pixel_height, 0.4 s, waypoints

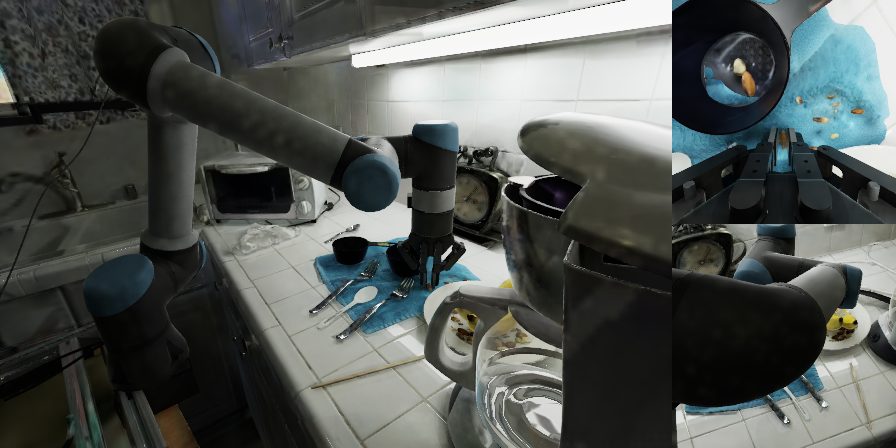R 160 375 577, -1 100 0, 98 1 -19, 10. Camera 402, -3 39 92, 100 8 0

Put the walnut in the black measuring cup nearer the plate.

R430265057500499500497
